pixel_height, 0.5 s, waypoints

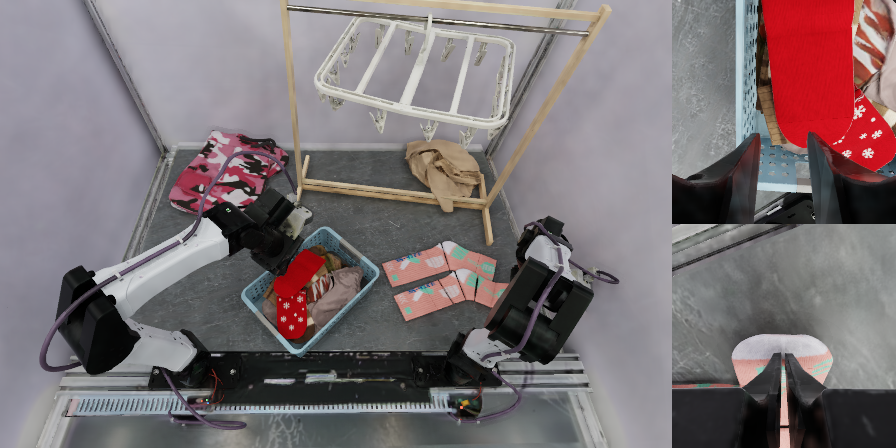R 488 834 371, 46 88 -11, -31 4 -95, 3. L -118 744 399, 27 91 31, 79 -2 -62, 32. Camera 891, 2 82 57, 100 -2 0

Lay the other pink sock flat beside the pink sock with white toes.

R517303039498502516497 L287270136492497509499
